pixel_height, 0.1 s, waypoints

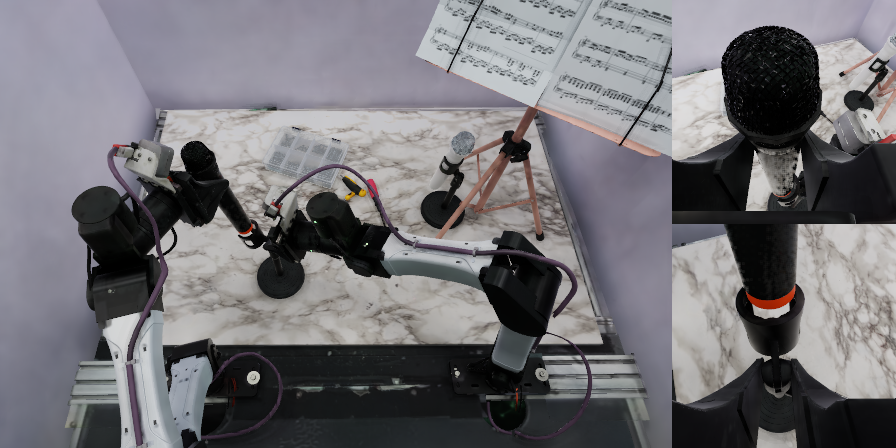R -132 780 407, -90 34 29, 31 0 95, 23. L -204 589 422, 49 5 87, 86 -15 -48, 37. Camera 963, 0 87 50, 100 0 0

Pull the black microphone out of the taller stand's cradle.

R265232213504500508526 L174162394486475514463
